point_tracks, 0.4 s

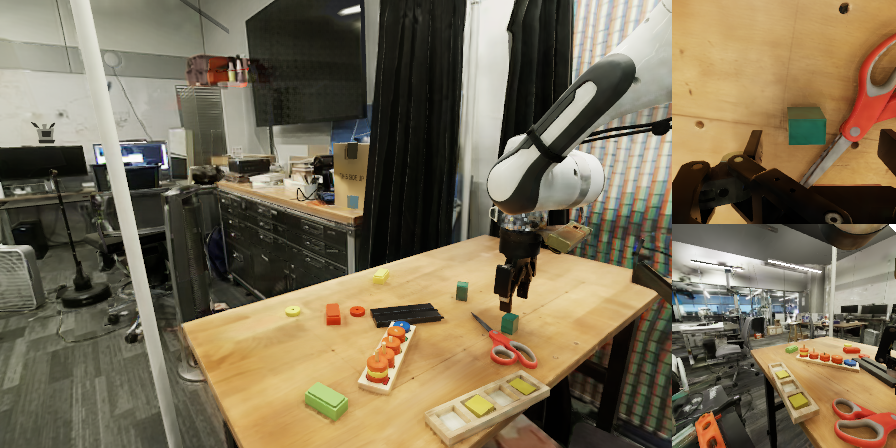R 371 169 733, 5 97 23, -73 19 -65, 79. Camera 418, -3 -97 -24
0: (518.3, 250.0, 0.706)
1: (523.5, 297.4, 0.765)
2: (504.2, 313.5, 0.700)

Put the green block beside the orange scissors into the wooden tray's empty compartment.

0: (516.6, 248.2, 0.712)
1: (520.3, 295.0, 0.774)
2: (501.4, 310.8, 0.708)
